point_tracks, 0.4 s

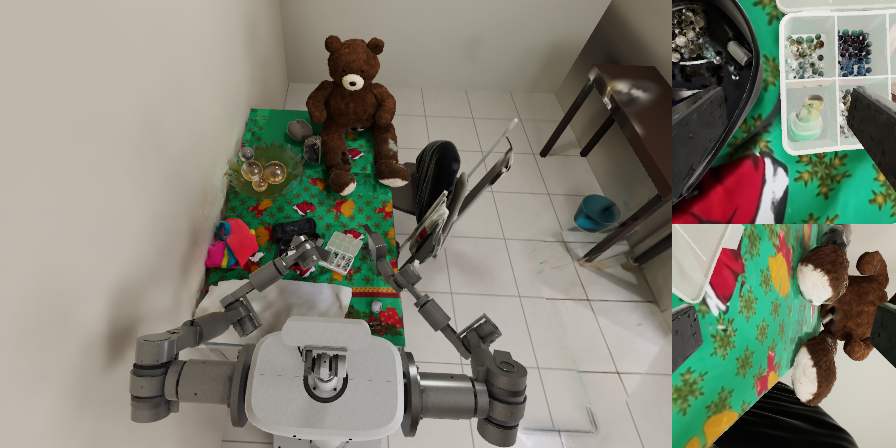R 132 52 1547, -28 -55 79, -9 -80 -59, 94. L -67 133 1537, 18 22 96, 88 39 -26, 68. Camera 1395, 2 -57 -82
0: (376.5, 253.1, 1.453)
1: (366.9, 246.0, 1.581)
2: (365.8, 225.6, 1.513)
10: (313.8, 250.5, 1.422)
11: (329.4, 259.0, 1.526)
12: (311.7, 250.6, 1.549)

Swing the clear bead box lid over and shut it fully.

0: (376.7, 253.3, 1.455)
1: (367.0, 246.3, 1.583)
2: (366.1, 225.8, 1.515)
10: (313.5, 250.9, 1.428)
11: (327.9, 258.9, 1.534)
12: (312.2, 251.4, 1.553)
